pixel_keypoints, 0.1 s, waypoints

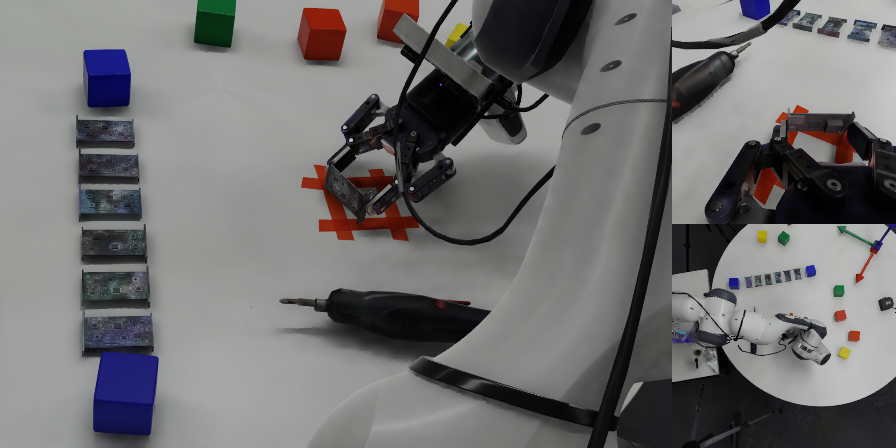R 17 -39 1001, -74 67 -8, -62 -62 48, 63. Camera 701, 20 -68 -71

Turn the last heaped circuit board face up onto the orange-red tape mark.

R591344506544493502485410511
